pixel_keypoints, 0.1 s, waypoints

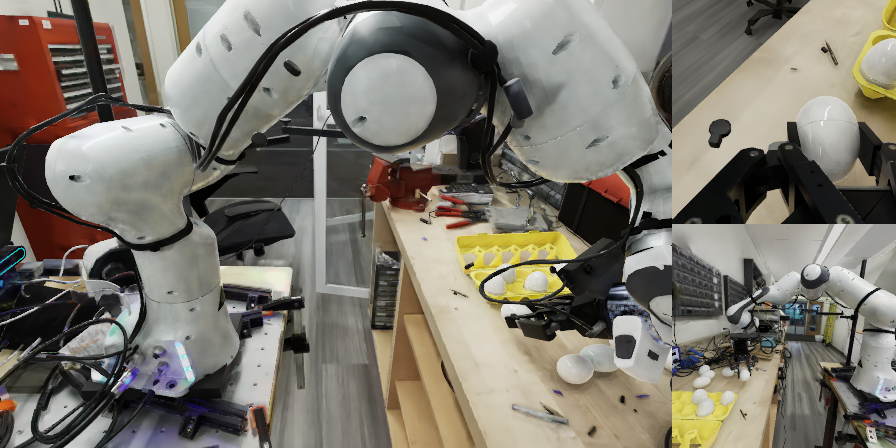R 337 169 662, -44 25 86, 81 -29 50, 44. Camera 497, 2 -90 -44

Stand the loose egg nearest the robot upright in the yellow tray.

R751579517684622509695598503
